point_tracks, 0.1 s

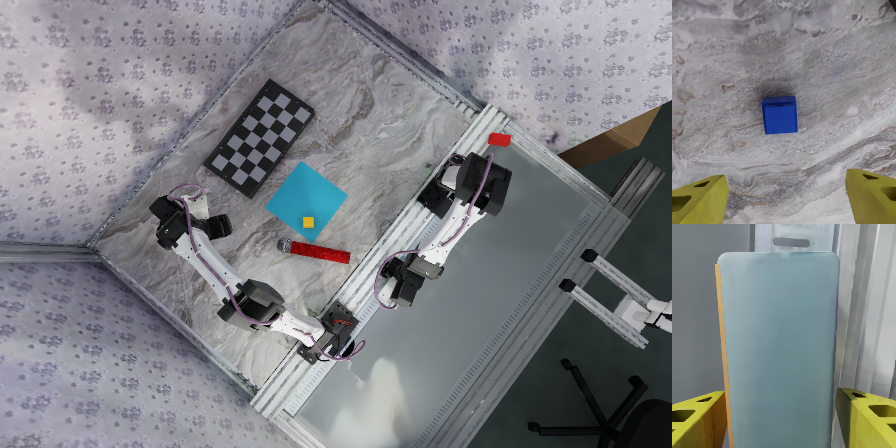R 183 173 1058, -15 31 94, -82 -56 6, 57. L -359 16 991, -2 0 100, 96 -28 2, 62. Camera 1087, 0 -10 -99
0: (407.5, 272.5, 0.945)
1: (404.6, 286.1, 1.056)
2: (384.1, 272.1, 1.060)
10: (197.9, 230.4, 0.871)
11: (227.4, 225.7, 0.992)
12: (200.2, 233.4, 0.991)

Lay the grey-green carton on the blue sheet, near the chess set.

0: (407.6, 272.6, 0.945)
1: (398.9, 282.3, 1.057)
2: (389.9, 276.1, 1.059)
10: (200.3, 230.3, 0.894)
11: (228.5, 224.6, 1.014)
12: (202.2, 232.9, 1.013)
